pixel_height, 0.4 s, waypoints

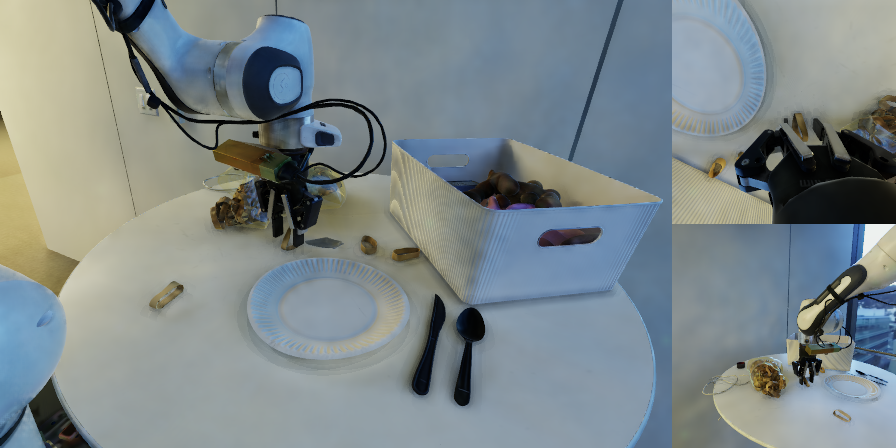R -75 322 607, 0 100 0, -78 0 62, 48. Camera 346, 2 44 90, 100 -4 0

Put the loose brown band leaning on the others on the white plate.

R289235025500500500500
